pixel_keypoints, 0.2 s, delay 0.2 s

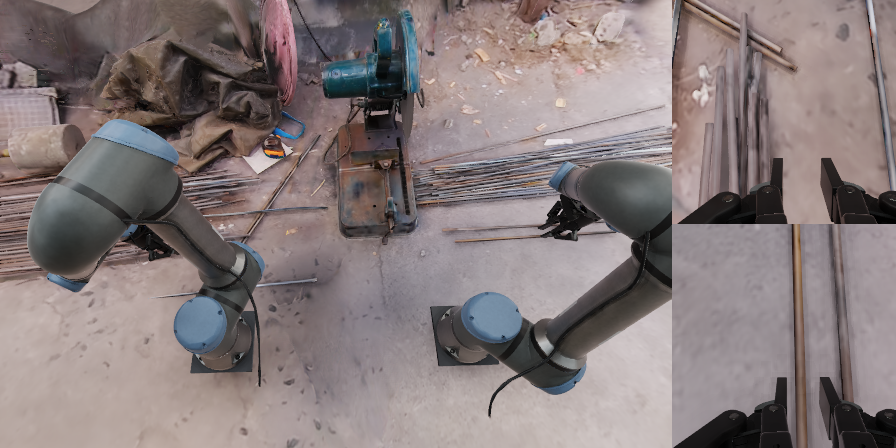R 660 23 1200, -41 42 81, -2 -89 45, 24. L -495 74 1186, 48 35 80, 10 89 -45, 27. Camera 1200, 1 -46 -89

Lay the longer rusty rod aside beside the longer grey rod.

R742486500709522498705500502 L341459603369487597370473592
